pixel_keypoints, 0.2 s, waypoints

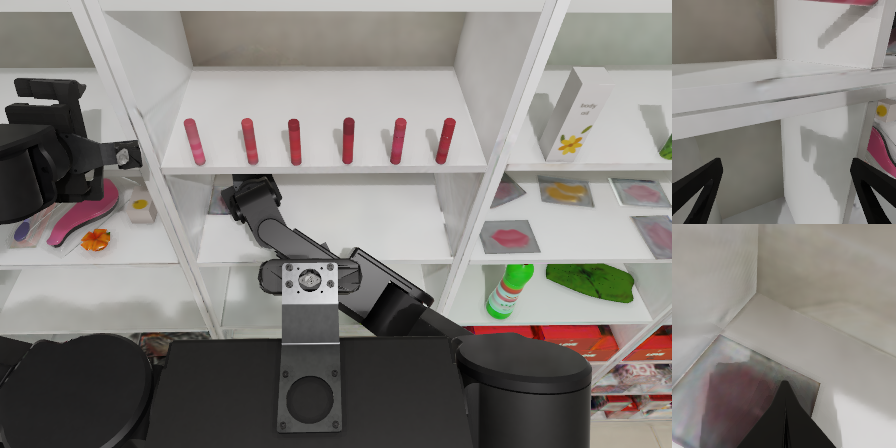R -184 -77 961, -28 -25 93, 89 -44 14, 0. L -322 -123 592, 1 -48 88, -3 88 48, 99. Camera 715, 1 -65 -76

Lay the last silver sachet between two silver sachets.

R420473517410458515418452515 L198408500262420498241289502
